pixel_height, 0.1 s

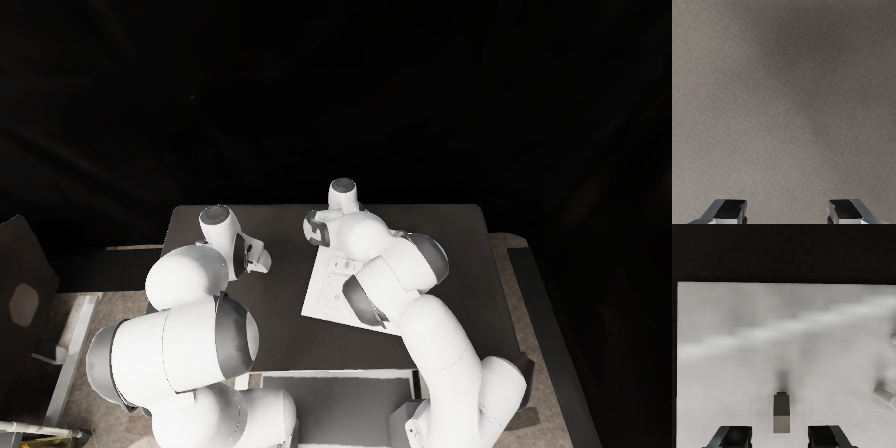R 28 1147 686, 0 100 0, 98 0 -20, 27. L -278 1020 496, 0 100 0, 98 0 -21, 39. Camera 1200, 1 84 54, 100 -1 0

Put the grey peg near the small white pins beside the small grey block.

R341235054500500500501 L240267180500500500501
